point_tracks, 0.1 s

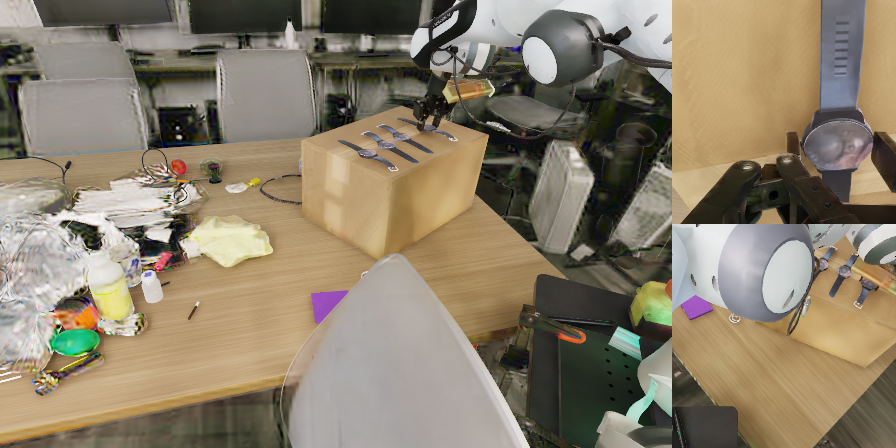R 264 -283 1208, -15 64 75, -87 27 -41, 47. Camera 700, 3 -83 -55
0: (441.9, 88.8, 1.118)
1: (436.7, 123.6, 1.222)
2: (418.3, 127.6, 1.195)

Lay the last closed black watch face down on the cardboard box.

0: (437.7, 93.6, 1.130)
1: (426.1, 128.5, 1.226)
2: (418.8, 130.0, 1.215)
